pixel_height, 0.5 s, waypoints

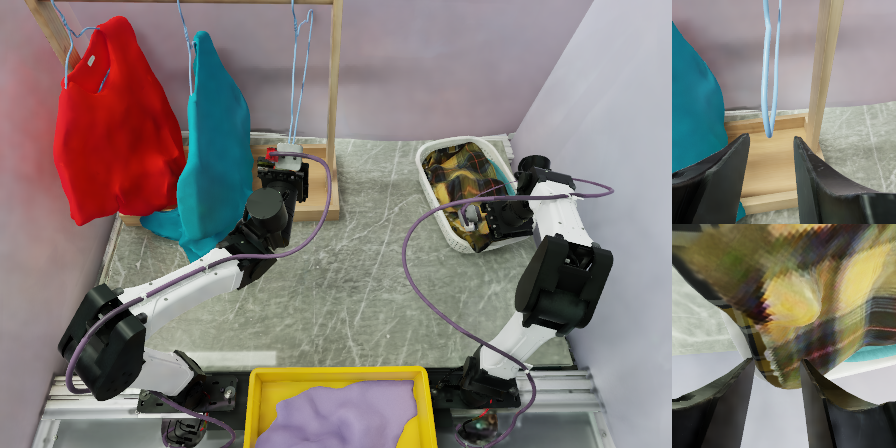R 449 852 540, -5 97 22, -17 -22 96, 40. L -69 652 558, 9 -9 99, 100 5 -9, 36. Camera 974, 3 85 53, 100 -4 0

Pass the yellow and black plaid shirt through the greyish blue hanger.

R502228099502501499500 L293146336504501496499
